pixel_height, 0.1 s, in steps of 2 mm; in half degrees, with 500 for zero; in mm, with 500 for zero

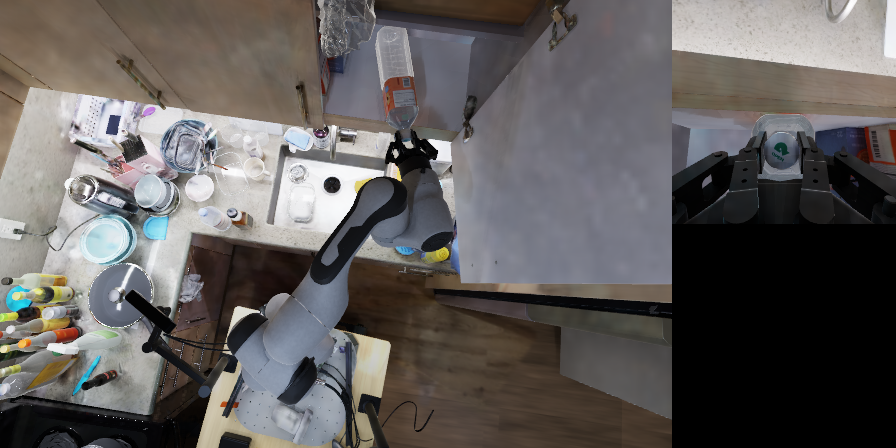R 182 834 377, -8 43 90, -100 0 -9, 28. Camera 1532, 0 99 17, 100 0 0

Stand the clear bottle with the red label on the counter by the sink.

R405138349500500500472
